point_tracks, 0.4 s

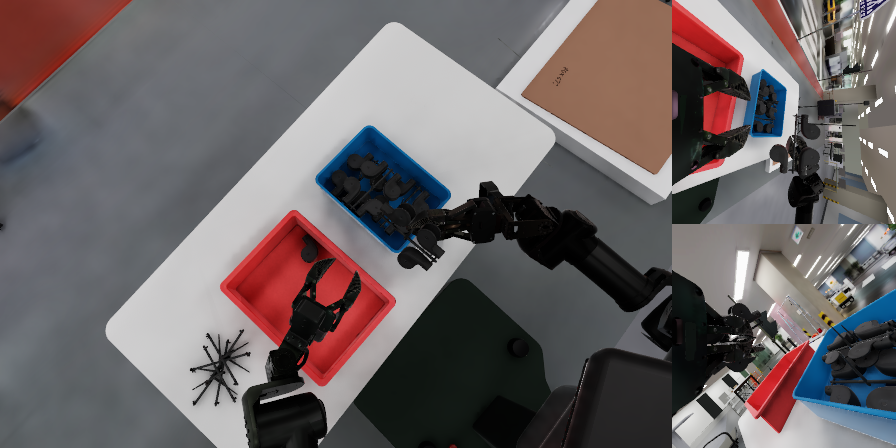R 160 8 889, -99 11 8, 13 84 53, 3. L 18 93 903, 46 -65 60, 86 50 -12, 51. Camera 1098, -2 -23 -97
0: (470.3, 221.6, 0.880)
1: (412.1, 223.1, 0.883)
2: (412.5, 232.4, 0.895)
10: (317.0, 311.0, 0.830)
11: (358.7, 275.8, 0.898)
12: (330.2, 258.9, 0.907)

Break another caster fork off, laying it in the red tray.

0: (470.2, 221.7, 0.880)
1: (412.1, 223.9, 0.884)
2: (412.4, 231.8, 0.894)
10: (338.1, 322.7, 0.841)
11: (389.8, 292.7, 0.876)
12: (366.0, 268.5, 0.880)
